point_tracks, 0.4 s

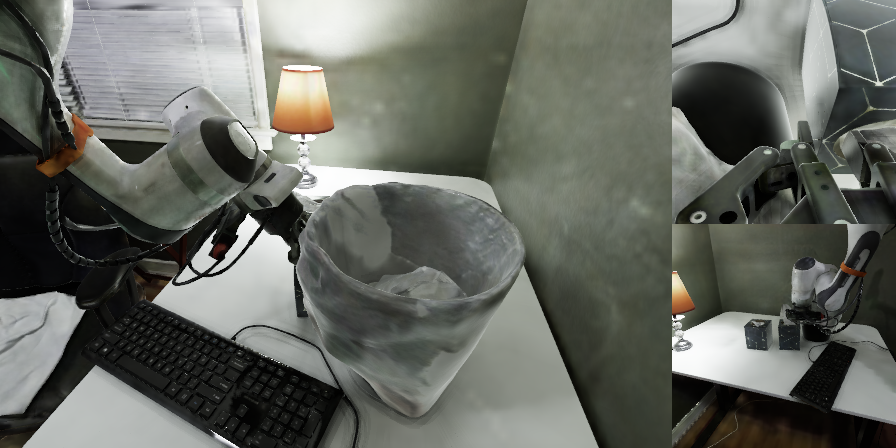R -21 75 626, 54 71 46, -4 -52 85, 28. Camera 522, -1 -85 -53
0: (284.3, 217.8, 0.571)
1: (324.4, 273.7, 0.606)
2: (324.1, 257.1, 0.646)

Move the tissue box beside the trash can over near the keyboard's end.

0: (286.4, 217.6, 0.571)
1: (326.0, 268.5, 0.618)
2: (325.8, 261.6, 0.635)
